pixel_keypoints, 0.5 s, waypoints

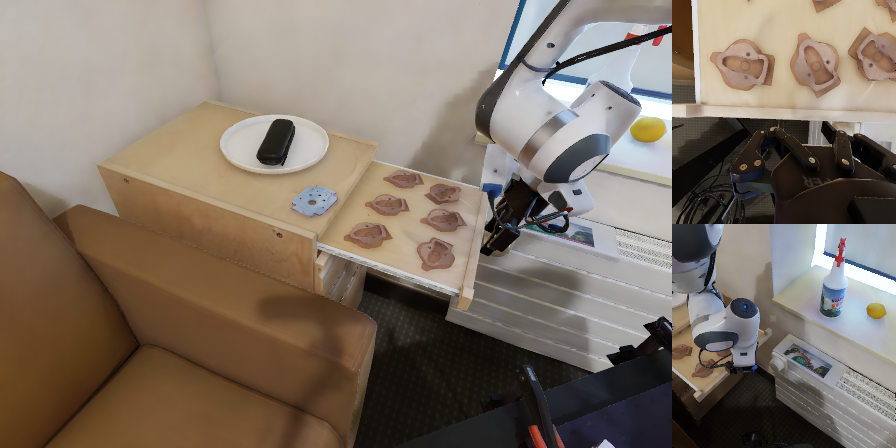R 316 34 777, -25 63 73, 40 -62 67, 70. Camera 492, 5 -73 -68

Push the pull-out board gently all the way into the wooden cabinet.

R659457521623537517631494521
